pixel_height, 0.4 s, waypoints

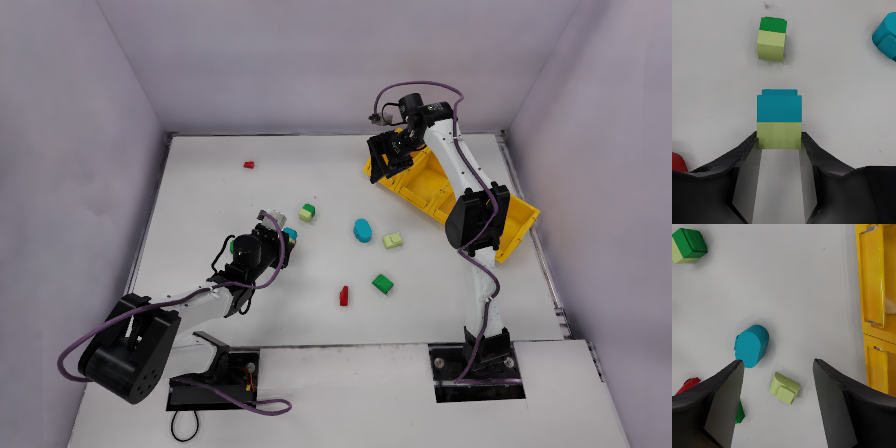R 130 786 627, -52 84 17, 75 35 56, 54. L -124 856 456, 41 38 83, 91 -8 -41, 31. Camera 931, 1 86 51, 100 -1 0

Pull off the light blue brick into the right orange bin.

R366197140462500531499 L301233086525543494469
